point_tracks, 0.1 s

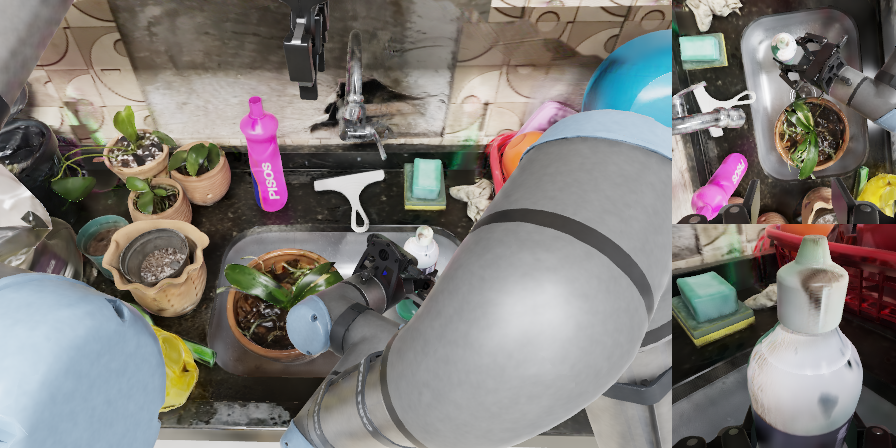R 152 76 958, 61 -21 76, 73 51 -45, 60. L -29 -183 661, 3 62 78, -15 77 -61, 56. Camera 948, -3 -63 -78
0: (383.4, 285.6, 0.867)
1: (402.0, 253.9, 0.976)
2: (437.2, 277.9, 0.941)
10: (305.9, -14.9, 0.567)
11: (307.5, 97.6, 0.638)
12: (318.3, 60.9, 0.684)

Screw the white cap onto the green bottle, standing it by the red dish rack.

0: (383.4, 285.5, 0.867)
1: (410.6, 259.7, 0.967)
2: (428.1, 271.7, 0.950)
10: (304.4, -14.8, 0.567)
11: (314.9, 97.6, 0.637)
12: (308.5, 61.1, 0.685)
